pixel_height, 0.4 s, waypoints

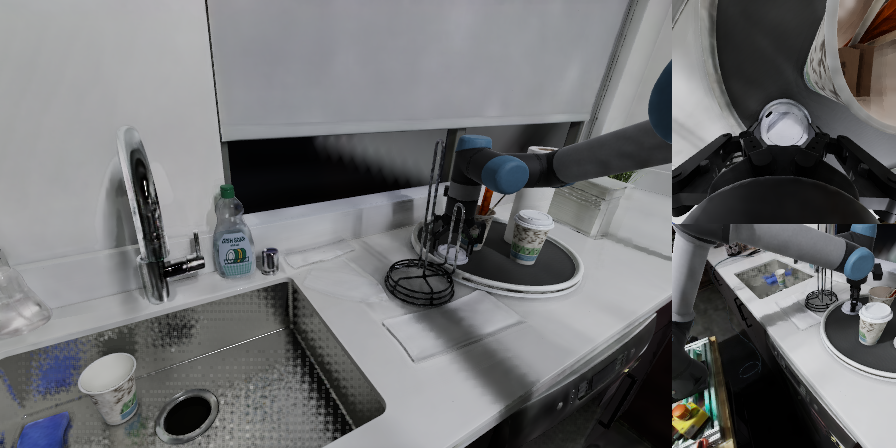R 332 419 781, 0 100 0, 95 0 -30, 72. Camera 459, 1 41 91, 100 -4 0

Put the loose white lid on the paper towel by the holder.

R456238080500500500498
